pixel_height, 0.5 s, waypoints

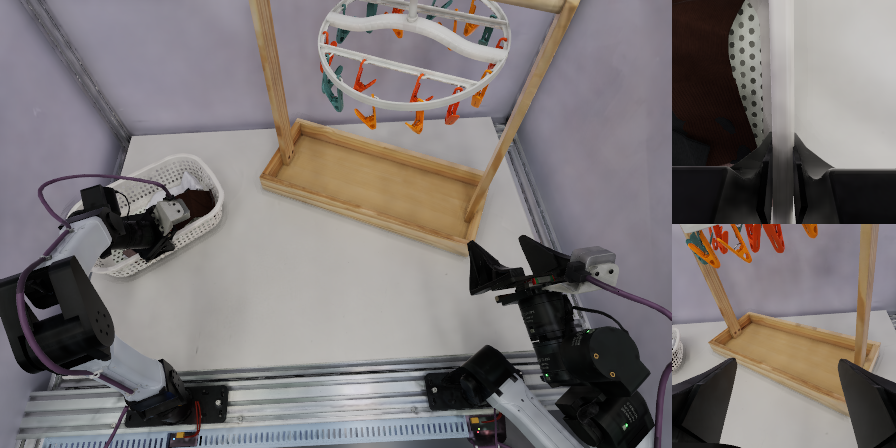R 242 538 290, -18 -18 97, 96 17 21, 86. L -409 825 455, 41 78 47, 59 17 -79, 11. Camera 888, -2 85 52, 100 2 0

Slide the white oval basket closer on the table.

R502244351 L207226079502439502489
